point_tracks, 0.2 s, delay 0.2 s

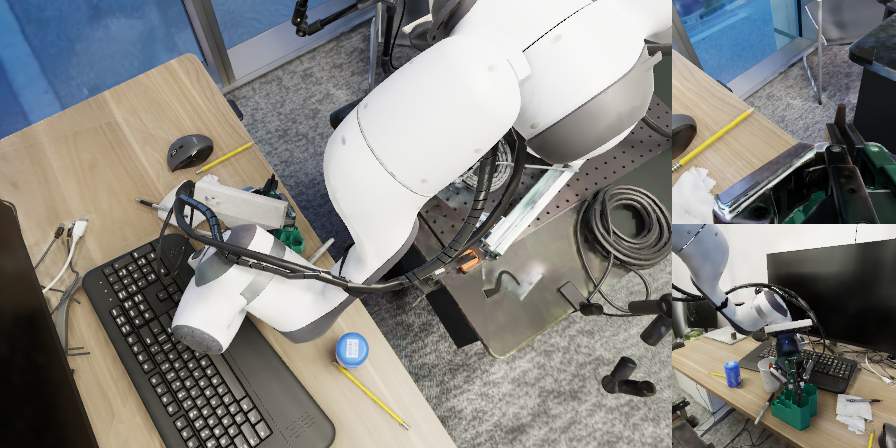R -119 -69 819, 16 -63 76, 97 24 -1, 8. Camera 863, 0 -36 -93
0: (251.4, 228.5, 0.728)
1: (264.1, 185.0, 0.819)
2: (279.0, 188.7, 0.819)

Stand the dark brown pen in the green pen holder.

0: (246.9, 231.7, 0.728)
1: (257.7, 187.8, 0.821)
2: (280.8, 194.0, 0.820)
